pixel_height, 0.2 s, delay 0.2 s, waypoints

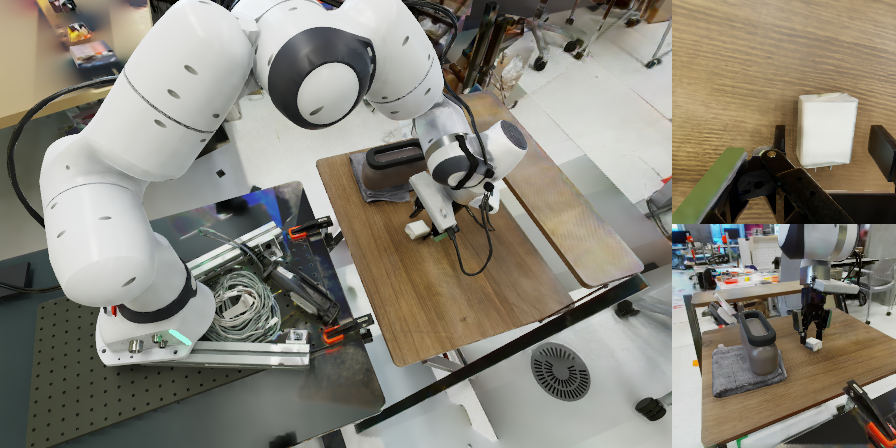R 213 806 554, -33 94 5, -43 -20 88, 62. Camera 833, 0 82 57, 100 0 0

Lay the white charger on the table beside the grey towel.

R422225042500501501499
